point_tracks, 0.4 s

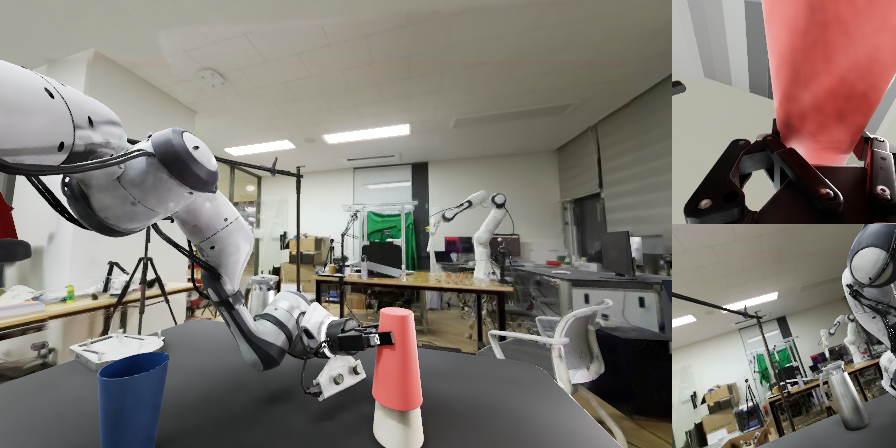R 118 203 447, 70 -32 -64, 69 11 71, 66. Camera 340, 1 -100 8
0: (351.7, 335.9, 0.524)
1: (387.2, 339.3, 0.417)
2: (410.9, 329.2, 0.478)

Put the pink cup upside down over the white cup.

0: (352.5, 347.3, 0.520)
1: (394.2, 354.5, 0.424)
2: (407.4, 346.9, 0.457)
